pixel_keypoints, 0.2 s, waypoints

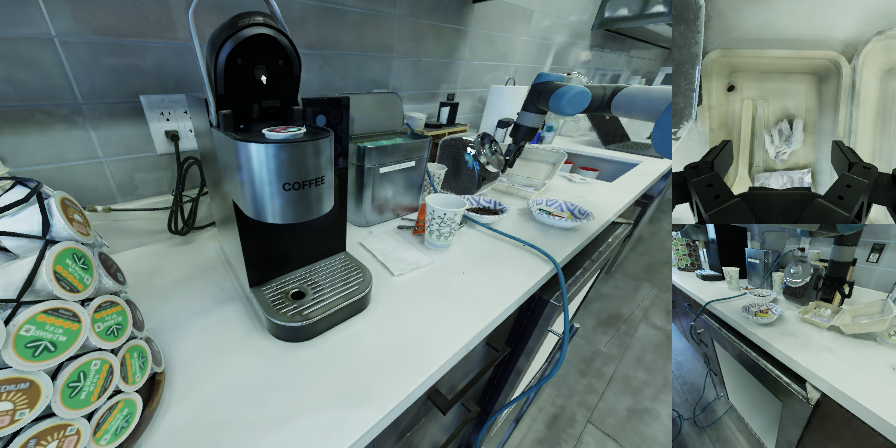R 614 -200 971, -11 82 56, 71 -33 62, 85. Camera 353, 0 -88 -48

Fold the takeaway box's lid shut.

R686365497665420498674411497
